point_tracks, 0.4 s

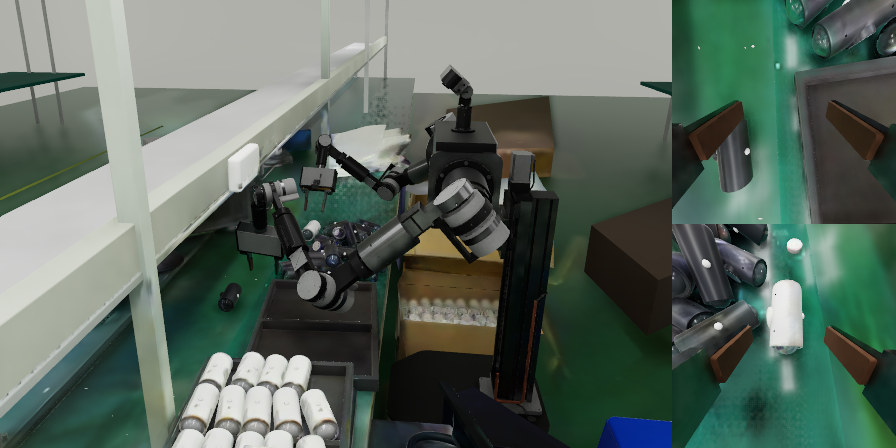R -87 -64 2363, -14 96 -26, -97 -8 21, 65. L -222 137 1826, -2 74 67, 98 15 -13, 74. Camera 854, 0 -94 -34
0: (318.5, 179.9, 2.395)
1: (324.5, 208.8, 2.354)
2: (303.9, 207.2, 2.372)
10: (261.6, 240.3, 1.746)
11: (278.7, 270.9, 1.820)
12: (249.4, 266.0, 1.833)

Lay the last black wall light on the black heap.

0: (318.6, 180.0, 2.395)
1: (324.4, 208.9, 2.354)
2: (304.0, 207.2, 2.372)
10: (232.4, 247.9, 1.707)
11: (247.3, 280.4, 1.780)
12: (217.0, 274.3, 1.785)
